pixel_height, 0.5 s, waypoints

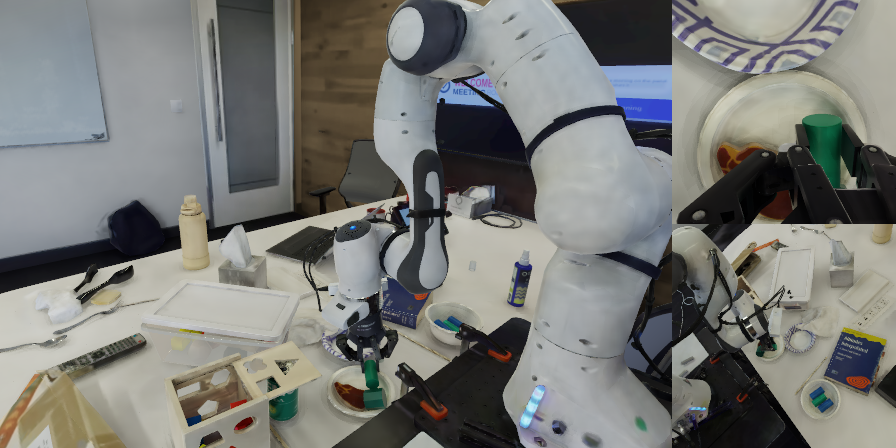R 97 598 715, 16 98 9, 99 -16 -4, 29. Camera 653, 1 34 94, 100 -3 0

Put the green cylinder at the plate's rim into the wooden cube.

R343331178519580514471
